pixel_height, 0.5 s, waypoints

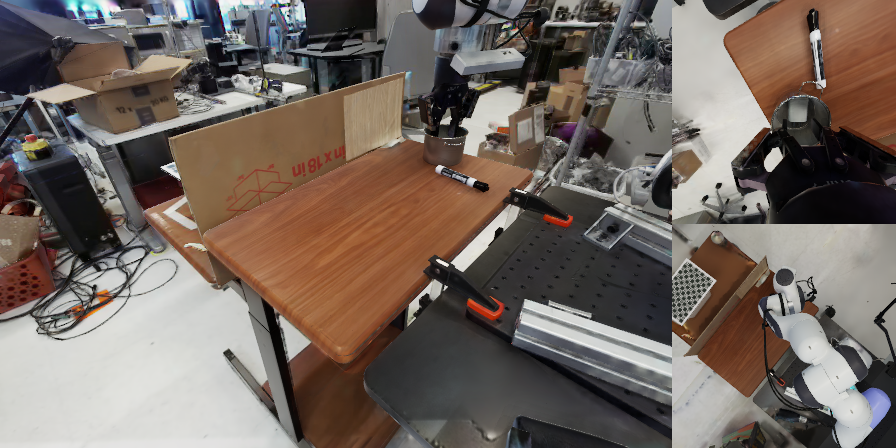R 232 267 728, -1 100 1, -93 -1 -37, 46. Camera 326, -3 57 82, 100 5 0

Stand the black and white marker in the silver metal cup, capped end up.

R469118119499486499500
